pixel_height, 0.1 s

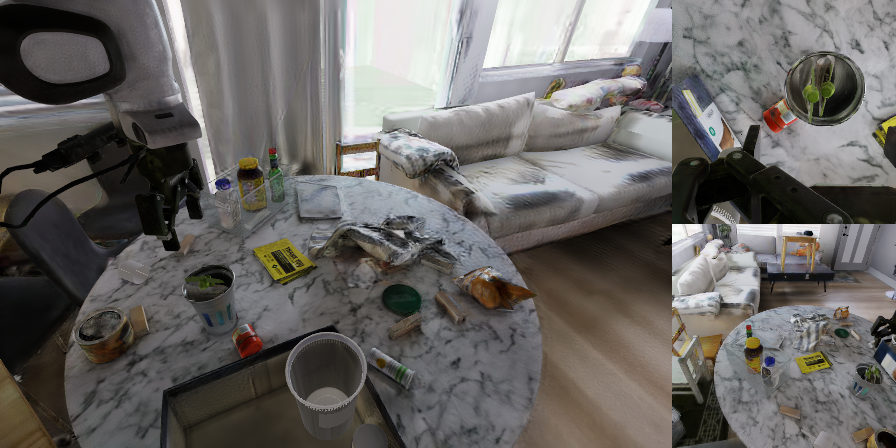R -246 325 431, 0 100 -5, 4 5 100, 88. Camera 576, 0 58 82, 100 0 0

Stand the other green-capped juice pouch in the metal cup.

done
